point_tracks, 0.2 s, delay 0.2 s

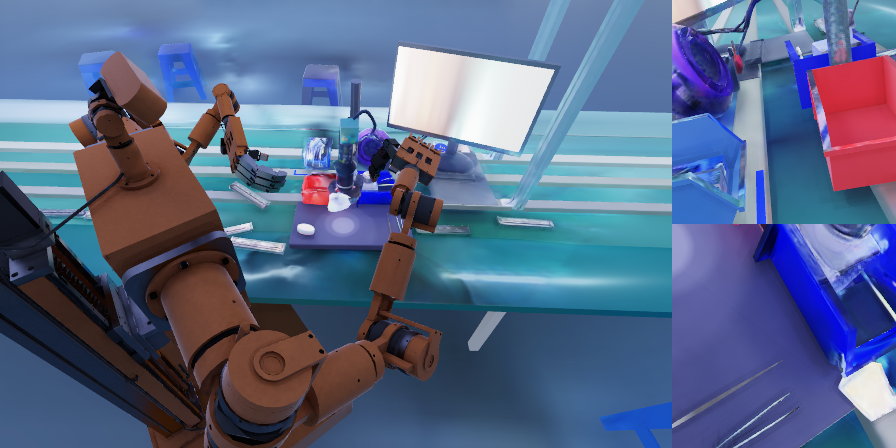R 150 -145 1053, -53 59 60, -81 -16 -56, 86, tips -132 -41 140, -189 -138 128, -167 -169 125, -142 -194 112. L -247 -236 1249, 75 -14 65, 66 28 -70, 121, tips -131 38 143, -217 178 106, -191 209 105, -162 233 93. Camera 845, 0 -69 -72
0: (409.9, 149.4, 0.980)
1: (396.4, 181.3, 1.082)
2: (371.4, 173.2, 1.023)
3: (-0.132, -0.041, 0.140)
4: (-0.189, -0.138, 0.128)
5: (-0.167, -0.169, 0.125)
6: (-0.142, -0.194, 0.112)
10: (238.8, 160.6, 1.171)
11: (279.5, 163.0, 1.200)
12: (259.6, 157.2, 1.299)
13: (-0.131, 0.038, 0.143)
14: (-0.217, 0.178, 0.106)
15: (-0.191, 0.209, 0.105)
16: (-0.162, 0.233, 0.093)

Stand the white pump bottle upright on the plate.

0: (407.0, 141.4, 0.984)
1: (394.0, 172.4, 1.091)
2: (369.4, 166.2, 1.029)
3: (-0.132, -0.042, 0.140)
4: (-0.188, -0.137, 0.128)
6: (-0.142, -0.195, 0.112)
10: (238.8, 160.6, 1.171)
11: (279.5, 163.0, 1.200)
12: (259.5, 157.2, 1.299)
13: (-0.131, 0.037, 0.143)
15: (-0.191, 0.208, 0.106)
16: (-0.161, 0.233, 0.093)
